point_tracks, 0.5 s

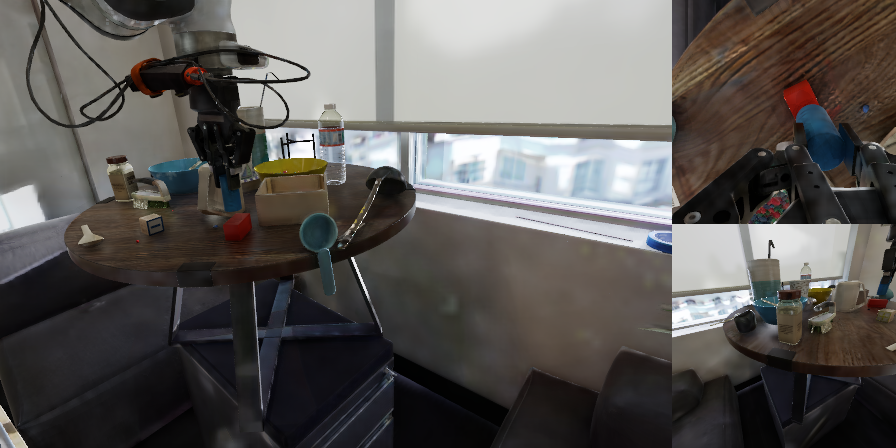R -182 -71 594, 4 93 36, -83 -17 53, 30. Camera 241, -5 -93 -37
0: (215.6, 105.9, 0.551)
1: (237.4, 183.0, 0.581)
2: (217.6, 179.8, 0.607)

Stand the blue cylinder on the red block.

0: (219.3, 117.5, 0.559)
1: (235.1, 191.6, 0.597)
2: (227.2, 190.2, 0.608)
